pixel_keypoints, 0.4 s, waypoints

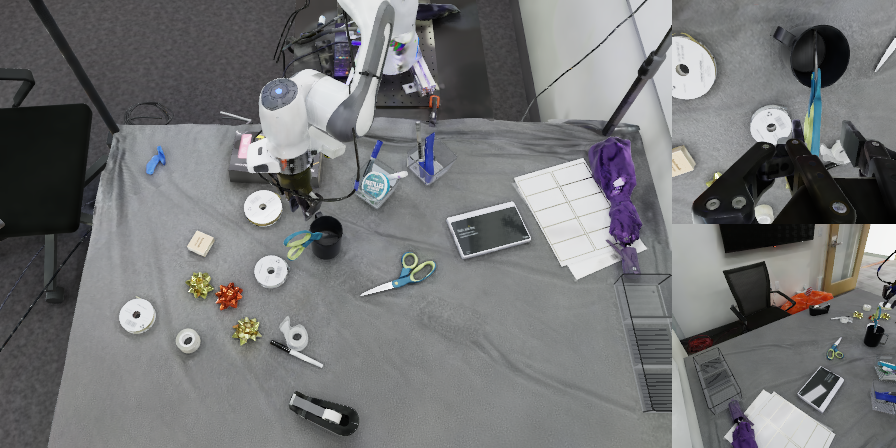R -79 -31 1306, 7 59 80, 73 52 -44, 39. Camera 1381, 1 -45 -90

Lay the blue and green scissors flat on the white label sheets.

R452443497449484498468508494
